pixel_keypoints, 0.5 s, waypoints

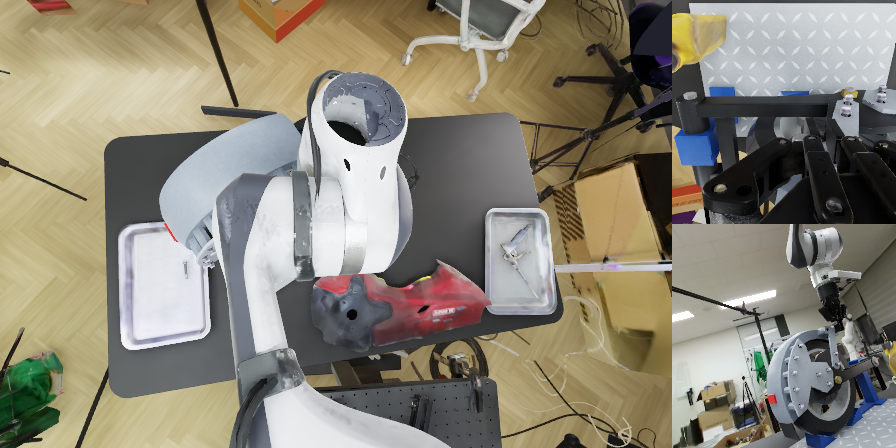R -39 -59 583, -17 10 98, -84 51 -20, 13. Camera 904, 13 -17 -98

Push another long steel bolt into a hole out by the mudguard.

R485419502481442500472450504
